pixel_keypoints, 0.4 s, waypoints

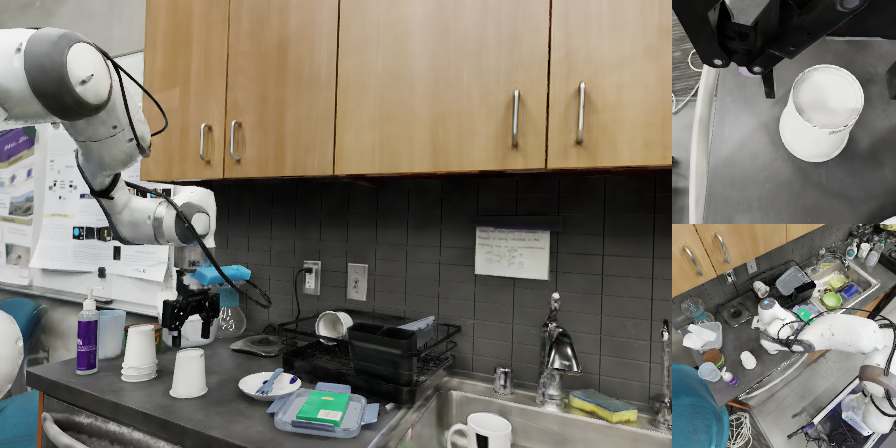R -324 264 945, -4 100 -1, 48 2 88, 80. Camera 381, 3 -100 1

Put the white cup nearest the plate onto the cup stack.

R359615501339702504372687498
